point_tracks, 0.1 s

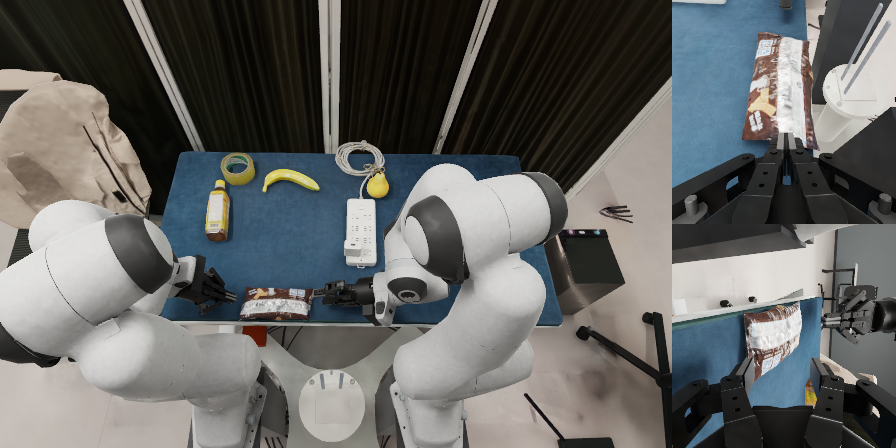R -34 196 1095, -91 18 37, -41 -48 -77, 50. L -287 198 1093, 65 39 65, 2 85 -52, 1. Camera 1118, 1 -50 -87
0: (365.3, 291.8, 1.050)
1: (329.0, 301.3, 1.122)
2: (317.6, 292.4, 1.068)
10: (189.2, 284.8, 1.015)
11: (228.4, 301.5, 1.087)
12: (229.4, 293.9, 1.098)

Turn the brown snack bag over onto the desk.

0: (362.1, 292.9, 1.065)
1: (326.6, 302.4, 1.137)
2: (315.1, 294.1, 1.083)
10: (190.3, 288.2, 1.025)
11: (231.0, 302.5, 1.096)
12: (231.7, 295.4, 1.106)
